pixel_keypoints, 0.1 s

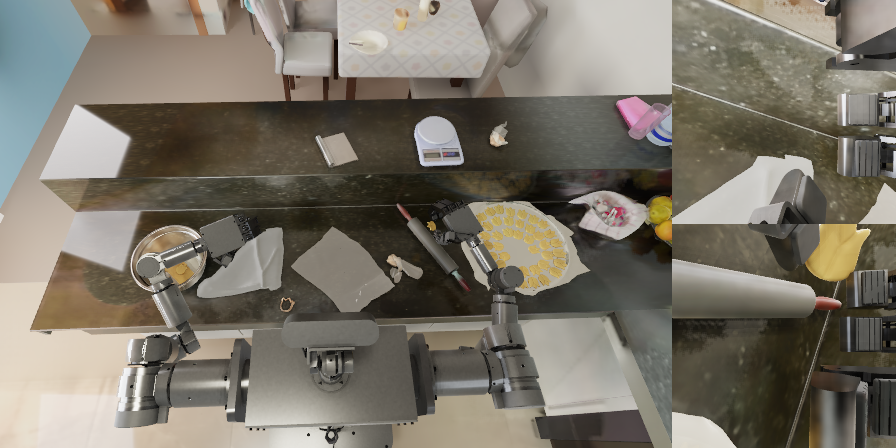R 368 2 1302, -38 22 90, -7 96 -26, 28, tips -59 -72 132, -66 -109 132, -40 -121 127, -6 -90 63. L -310 33 1165, -15 7 99, 65 -75 15, 23, tips -57 92 119, -58 117 115, -35 143 124, -11 105 33. Camera 1257, 2 -51 -86

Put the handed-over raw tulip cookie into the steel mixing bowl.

R609486492585492487586507488t500499499i500500500m500501500r500500500 L414511497425503497414520499t500500500i500499499m500500500r500500500
